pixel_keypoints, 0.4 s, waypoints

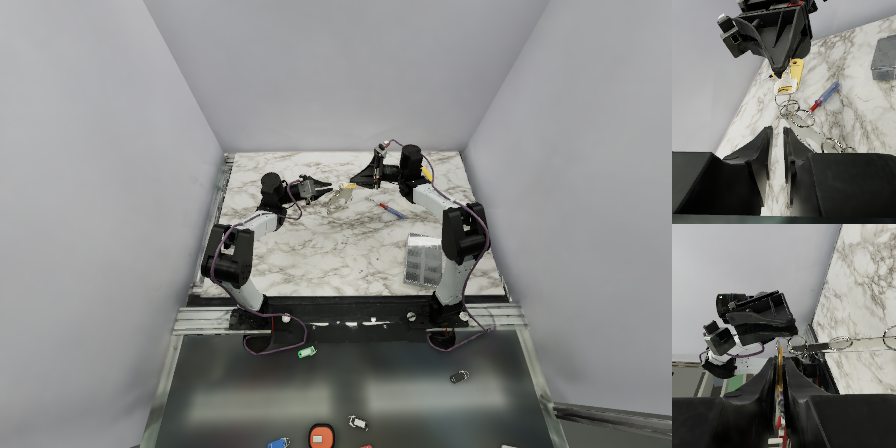R 62 -152 893, -98 -12 14, 10 35 93, 3. L -24 -126 896, 97 -24 9, 25 97 -7, 9. Camera 952, 0 -50 -87

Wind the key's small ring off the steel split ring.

R554438500518432505518435494 L459457501494449502493442501
